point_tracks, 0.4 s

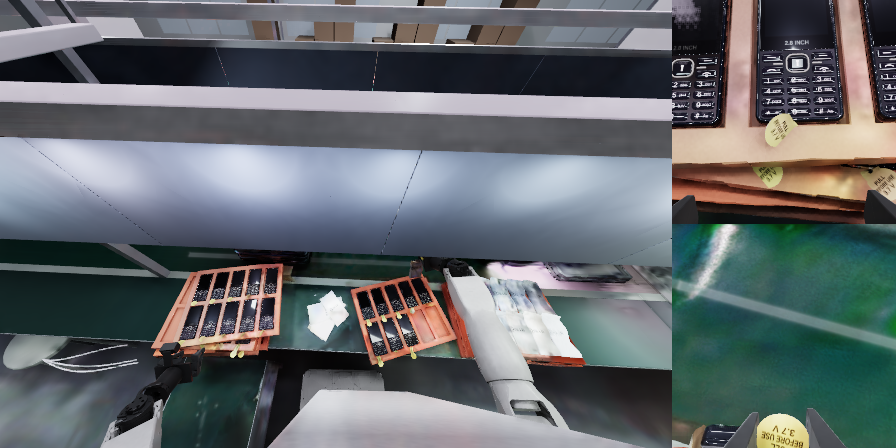R 411 157 897, -19 -9 98, 97 -18 17, 20. L -522 467 681, -10 -10 99, 99 -5 9, 70. Base. Camera 1005, 1 -62 -78
0: (440.5, 264.5, 0.780)
1: (418.4, 257.8, 0.894)
2: (425.8, 256.1, 0.900)
10: (165.6, 384.2, 0.562)
11: (205.1, 351.4, 0.685)
12: (178.7, 354.3, 0.677)
base: (0.000, 0.000, 0.000)

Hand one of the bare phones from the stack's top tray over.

0: (440.5, 264.5, 0.780)
1: (419.4, 257.6, 0.894)
2: (424.8, 256.3, 0.899)
10: (165.6, 384.1, 0.562)
11: (205.1, 351.4, 0.685)
12: (178.7, 354.3, 0.677)
base: (0.020, 0.000, 0.000)
